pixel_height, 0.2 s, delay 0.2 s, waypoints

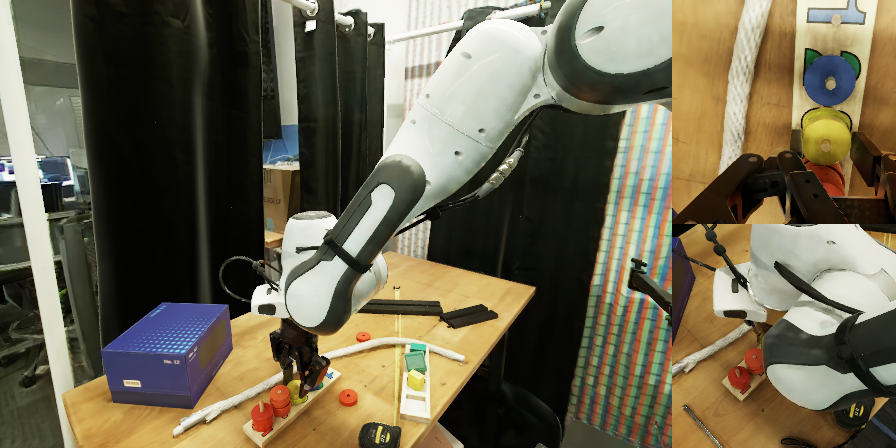R -85 452 536, -10 99 6, 77 11 -63, 36. Camera 495, 0 24 97, 100 2 0

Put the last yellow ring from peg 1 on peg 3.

R300386040497500495489
